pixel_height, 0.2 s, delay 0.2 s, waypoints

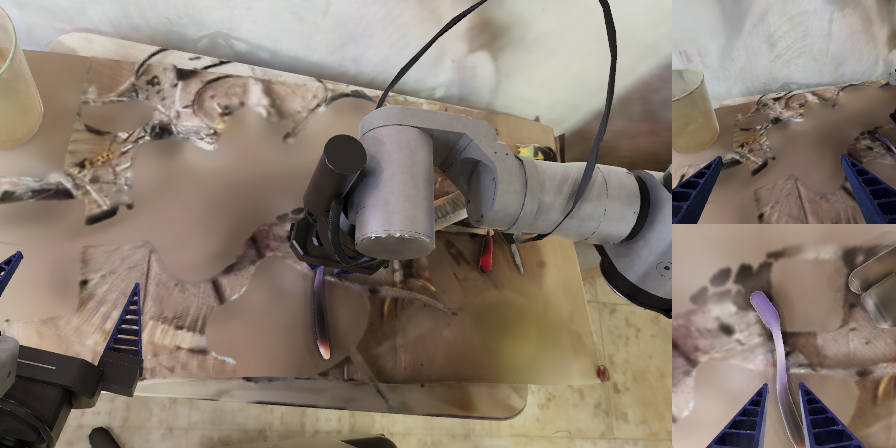R 147 655 158, 1 100 3, 99 0 -15, 28. L -123 491 96, 21 28 94, 97 2 -22, 103. Camera 694, 23 92 31, 97 -24 0

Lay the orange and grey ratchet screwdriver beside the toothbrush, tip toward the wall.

R376247085501486500501
